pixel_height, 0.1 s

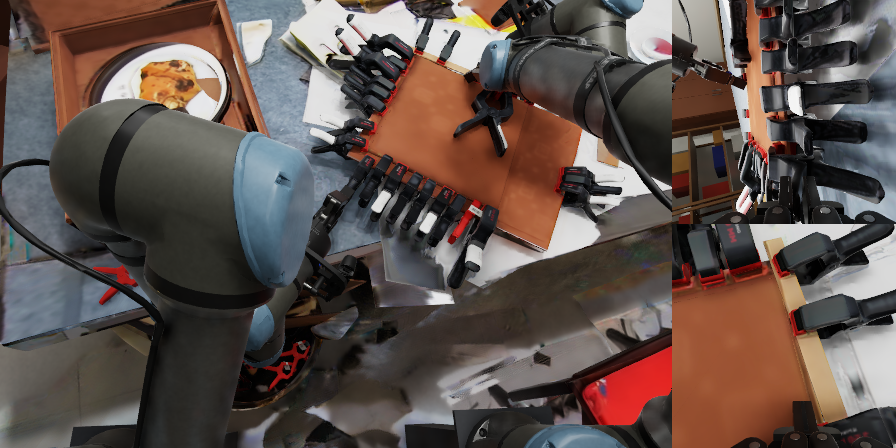R 304 705 663, -45 85 28, 63 8 77, 0. L 31 692 366, 50 29 82, -26 95 -18, 10. Camera 768, 2 91 41, 100 -2 0

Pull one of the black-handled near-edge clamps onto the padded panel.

R472077057500501499500 L345196076500500500490
